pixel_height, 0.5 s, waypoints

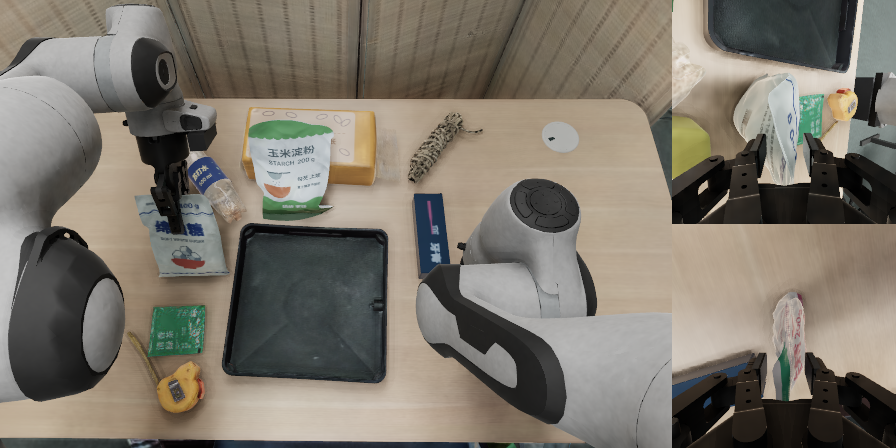R 212 779 213, 0 100 0, -29 0 -96, 35. L -271 760 334, 5 76 -64, 4 -64 -76, 34. Camera 884, 0 92 39, 100 0 0

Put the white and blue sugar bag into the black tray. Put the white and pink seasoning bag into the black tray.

R467290105500500500465 L180219122499500500467
